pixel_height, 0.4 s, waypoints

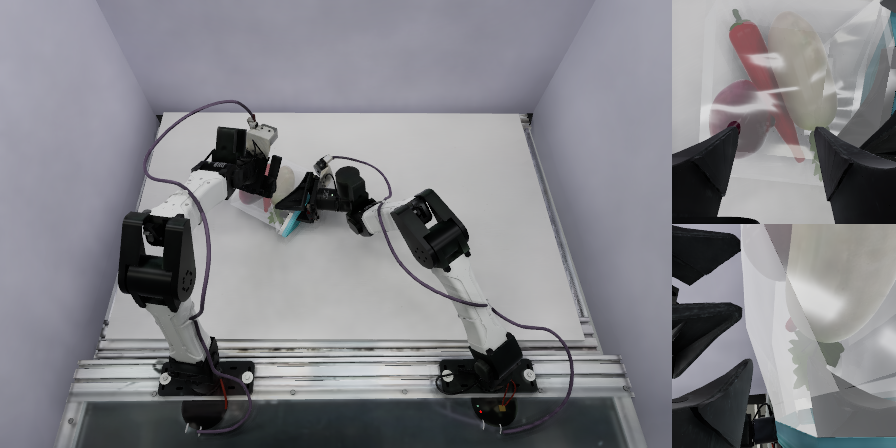R -133 904 572, -97 15 21, 18 98 10, 46. L -185 863 622, 27 73 63, 92 -1 -39, 65. Camera 967, 0 86 50, 100 0 0

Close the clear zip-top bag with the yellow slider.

R285205065501502500499 L264184102499502499499
